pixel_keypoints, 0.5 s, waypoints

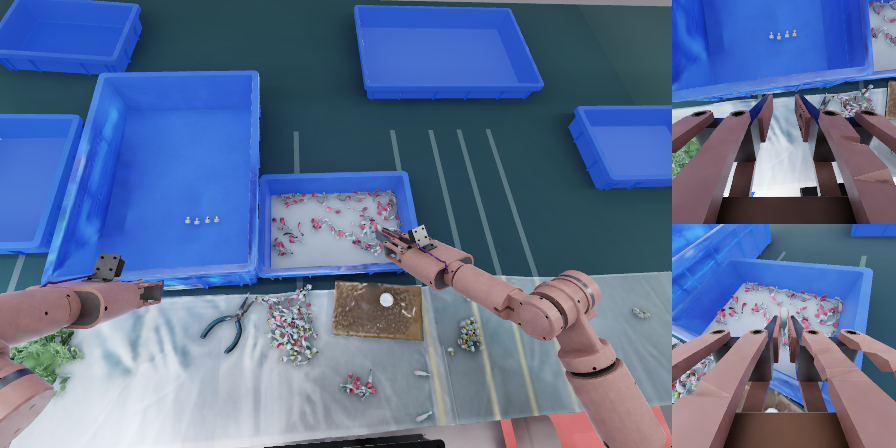R 99 24 714, -48 -29 83, 86 -33 39, 8. L -304 102 558, -5 7 100, 100 5 5, 25. Camera 755, 6 -43 -90

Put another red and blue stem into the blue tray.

R569542595530516585538511580 L266610499329595500297593499
